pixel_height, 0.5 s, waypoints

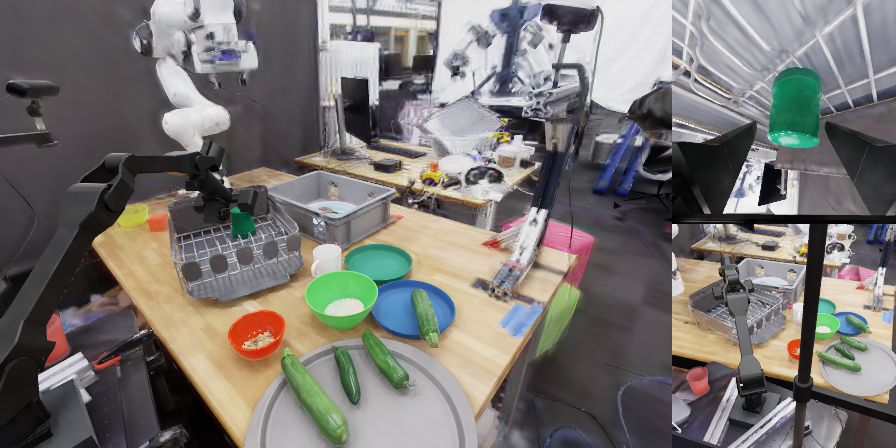R -311 385 904, 24 80 55, -96 11 26, 79. Camera 511, -2 44 90, 100 6 0

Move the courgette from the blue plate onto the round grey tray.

R232193194494460469502
